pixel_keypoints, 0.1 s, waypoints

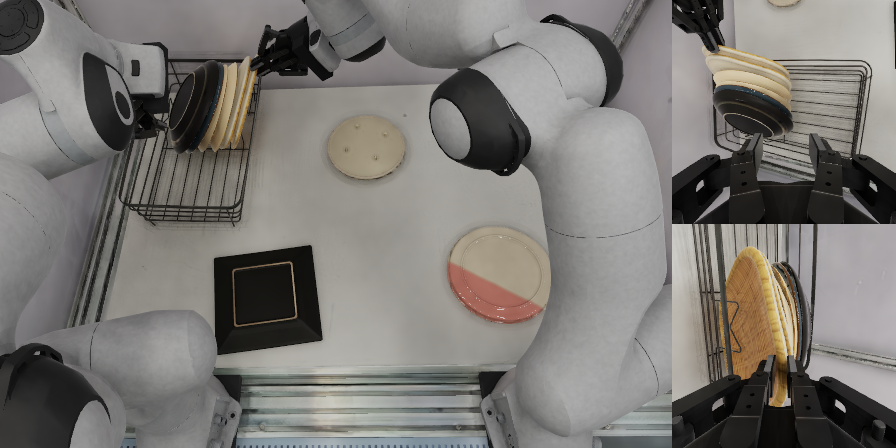R -154 -323 1052, -81 26 53, -59 -42 -69, 11. L -296 -190 848, 10 4 99, 3 100 -5, 42. Camera 973, -4 -48 -87

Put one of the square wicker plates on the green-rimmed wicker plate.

R482216488438260486432250493 L285295500323358500322299500
